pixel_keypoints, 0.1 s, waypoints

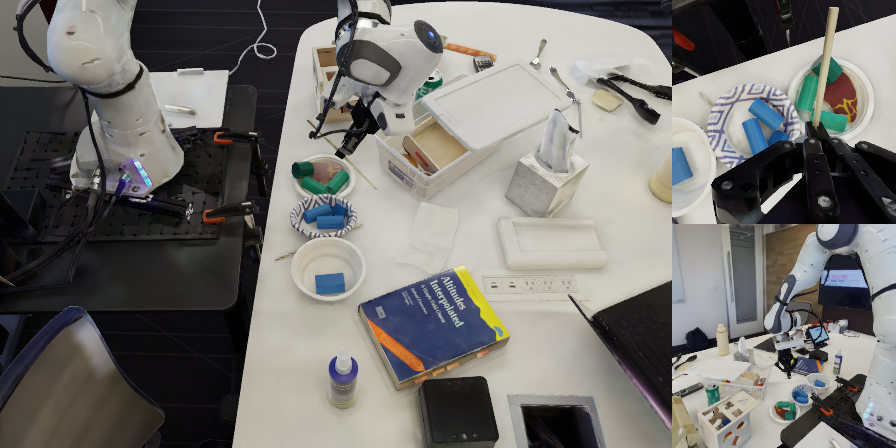R 12 -154 1242, -44 47 76, 36 -69 63, 5. Camera 1076, 0 -59 -81

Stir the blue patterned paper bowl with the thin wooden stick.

R525359552522420554524412549
